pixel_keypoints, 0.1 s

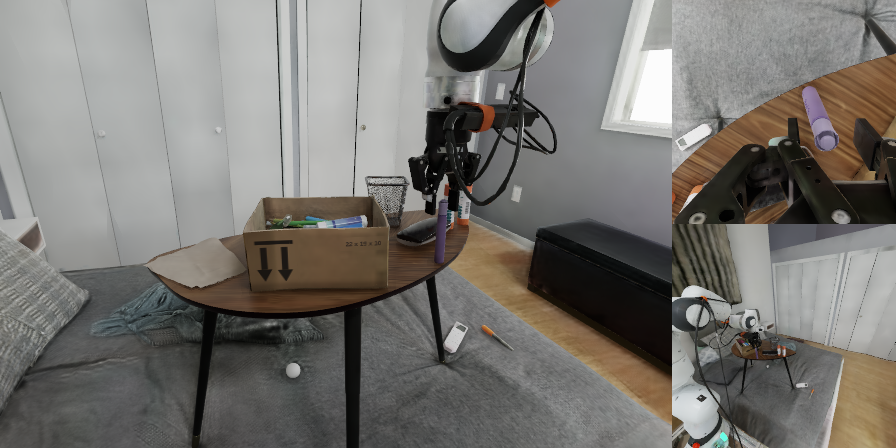R 189 -31 691, 1 95 31, -90 15 -41, 46. Camera 300, -1 -95 -32

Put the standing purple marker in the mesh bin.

R610379506619477505592484506
